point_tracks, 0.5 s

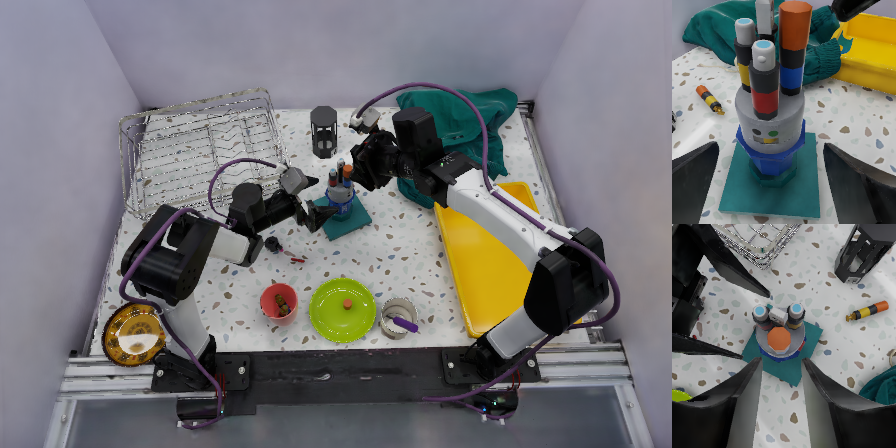R 43 -116 908, -68 -20 70, 60 -70 38, 32. L -27 -67 988, 85 -45 28, 53 74 -41, 83. Camera 961, 0 -49 -87
0: (401.6, 175.9, 0.823)
1: (349.3, 177.3, 0.898)
2: (363.8, 160.9, 0.918)
10: (277.6, 217.9, 0.954)
11: (336.0, 211.2, 0.967)
12: (312.7, 179.0, 1.010)

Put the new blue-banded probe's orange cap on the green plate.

0: (393.4, 173.6, 0.832)
1: (342.2, 174.5, 0.906)
2: (356.5, 158.6, 0.926)
10: (284.0, 214.4, 0.962)
11: (341.9, 207.6, 0.975)
12: (318.0, 175.7, 1.019)
